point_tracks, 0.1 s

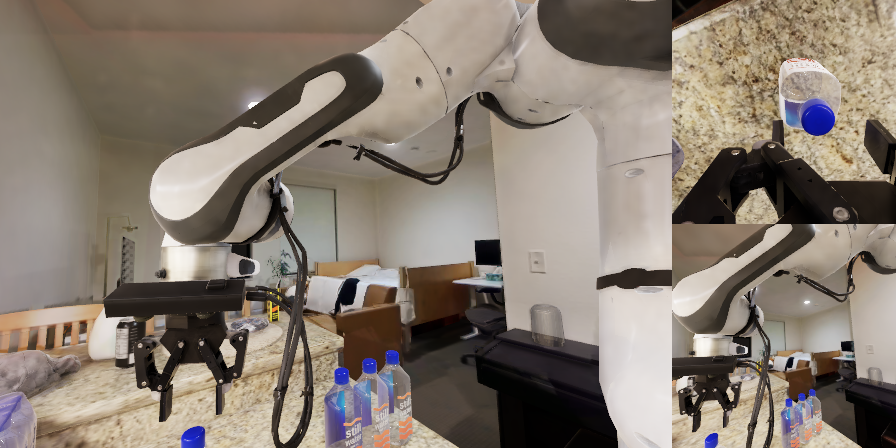R -192 249 365, 3 100 -8, -98 1 -19, 62. Camera 421, -3 -100 9
0: (195.2, 317.3, 0.375)
1: (226.3, 404.1, 0.373)
2: (160.2, 412.9, 0.357)

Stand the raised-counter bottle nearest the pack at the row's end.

0: (196.7, 317.9, 0.374)
1: (227.4, 404.8, 0.372)
2: (161.9, 413.3, 0.357)
